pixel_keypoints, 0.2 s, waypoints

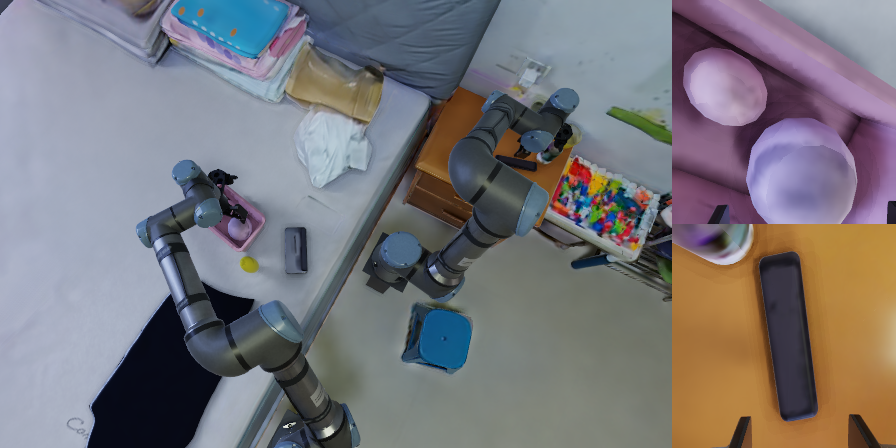R 658 -273 1472, 0 27 96, -33 91 -25, 58. L -353 -12 1398, 20 43 88, 97 7 -25, 87. Camera 1445, 0 -27 -96

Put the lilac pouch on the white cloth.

R697363500684373500679401500 L386477521415502520388498520
